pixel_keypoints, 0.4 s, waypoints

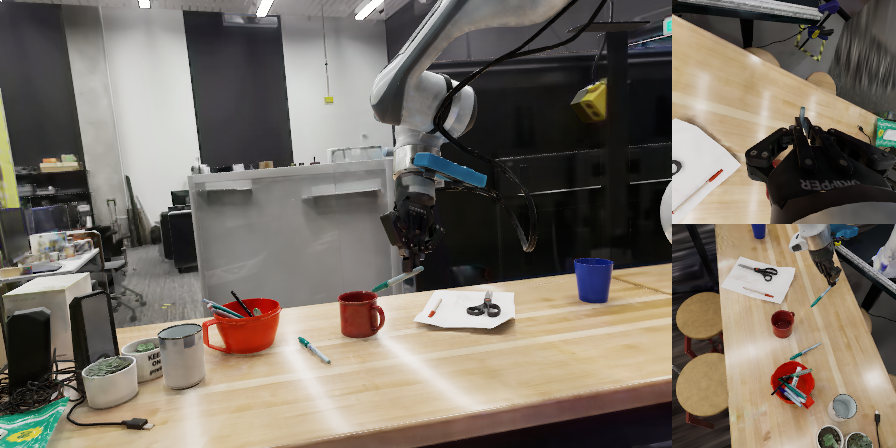R 131 73 744, -9 95 -30, -86 -22 -46, 8. Camera 354, -7 -99 -12

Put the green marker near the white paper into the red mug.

R546463626541538590531535612
